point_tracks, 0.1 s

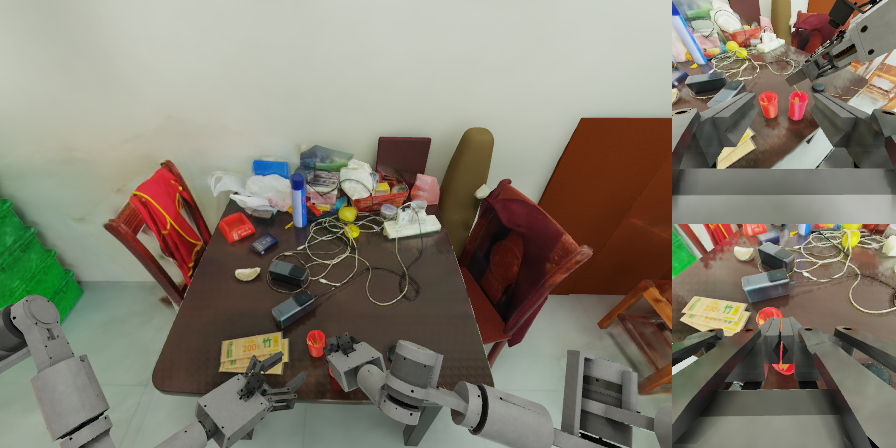R -6 300 807, -30 7 95, 92 -25 31, 2. L -103 324 722, 57 -14 81, 77 43 -47, 60. Base. Camera 900, 0 -73 -68
0: (349.6, 358.8, 0.693)
1: (329.6, 344.6, 0.804)
2: (337.4, 341.5, 0.811)
10: (248.1, 398.2, 0.625)
11: (303.1, 379.1, 0.703)
12: (278.2, 356.5, 0.741)
base: (0.000, 0.000, 0.000)

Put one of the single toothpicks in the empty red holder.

0: (350.9, 363.6, 0.695)
1: (330.1, 346.6, 0.806)
2: (337.7, 343.5, 0.812)
10: (248.0, 398.2, 0.625)
11: (303.3, 379.5, 0.703)
12: (277.9, 356.2, 0.741)
